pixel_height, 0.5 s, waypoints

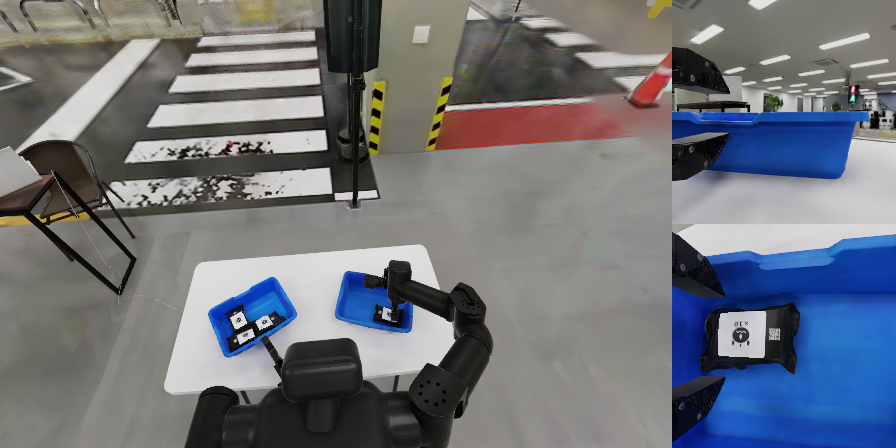R 219 1203 556, 7 99 -12, 21 11 97, 81. L -305 1191 432, -63 0 78, 0 100 0, 41. Camera 1268, -2 75 66, 100 2 0

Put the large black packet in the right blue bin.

R396306116500500499501 L264338076500500500499
